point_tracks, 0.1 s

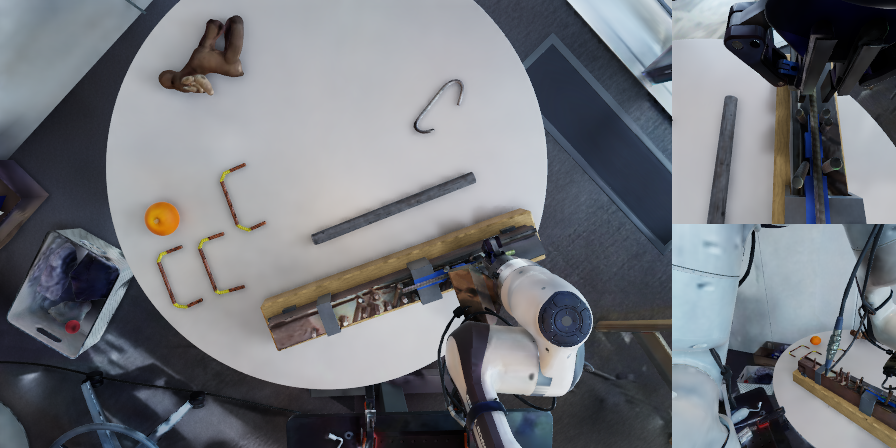R 304 75 963, 3 -14 99, 35 93 12, 24. Camera 1100, -1 13 -99
0: (509.1, 276.9, 0.844)
1: (486.2, 251.7, 0.960)
2: (493.2, 272.3, 0.965)

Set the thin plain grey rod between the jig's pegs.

0: (516.0, 285.1, 0.807)
1: (491.3, 258.1, 0.923)
2: (498.4, 279.2, 0.928)
